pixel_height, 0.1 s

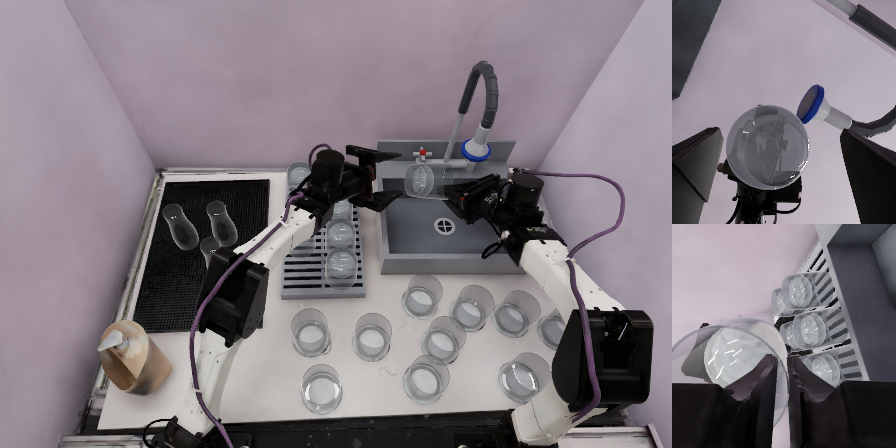R 252 699 578, -43 34 84, 26 93 -25, 6. L 141 693 623, 79 21 57, -11 -88 47, 85. Camera 934, 1 82 57, 100 -1 0

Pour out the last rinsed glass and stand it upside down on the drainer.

R446187255504498502494 L394174241500500500501
